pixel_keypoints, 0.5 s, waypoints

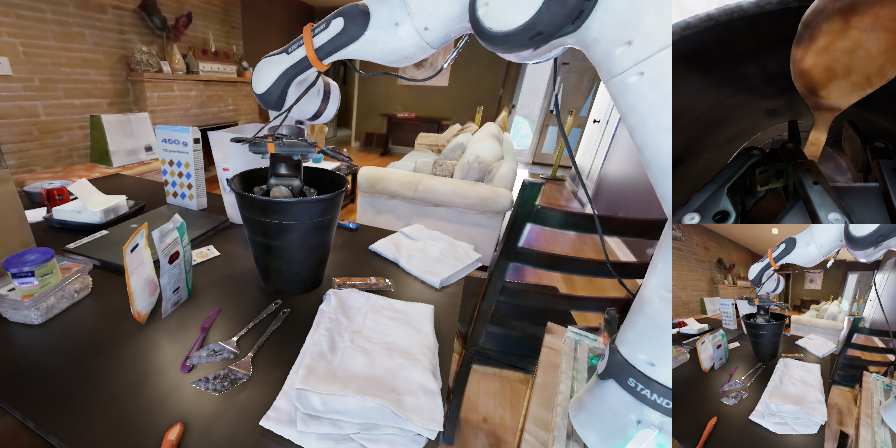R -115 10 721, -3 100 -4, -100 -3 0, 38. Camera 487, 4 -92 -40

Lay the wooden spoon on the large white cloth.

R451432500461512502436511501
